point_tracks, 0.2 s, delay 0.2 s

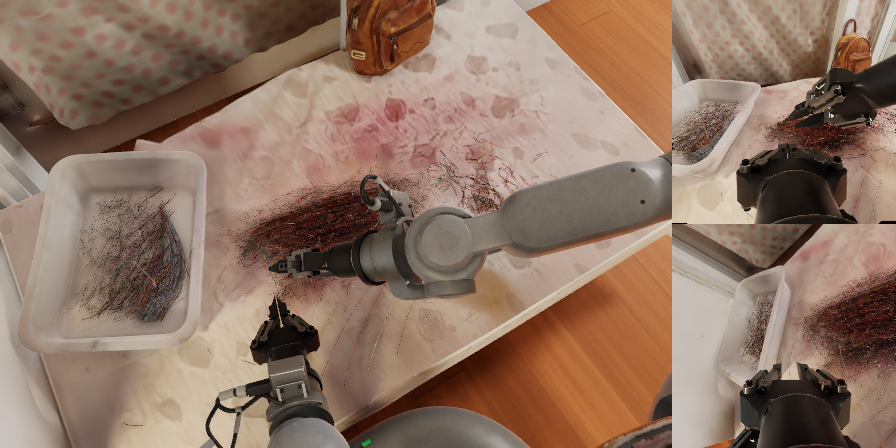R -84 68 854, -72 14 68, 69 7 72, 24. L -90 114 847, -21 -49 85, 97 -23 11, 1. Camera 934, 0 -44 -90
0: (337.7, 261.3, 0.772)
1: (269.5, 268.4, 0.838)
2: (291.4, 268.6, 0.870)
10: (287.3, 354.1, 0.745)
11: (283.1, 297.8, 0.848)
12: (269.4, 301.1, 0.846)

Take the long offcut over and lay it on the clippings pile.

0: (325.6, 262.4, 0.786)
1: (260.4, 269.4, 0.853)
2: (280.4, 269.5, 0.882)
10: (287.6, 354.1, 0.745)
11: (282.9, 297.8, 0.848)
12: (269.9, 301.0, 0.846)
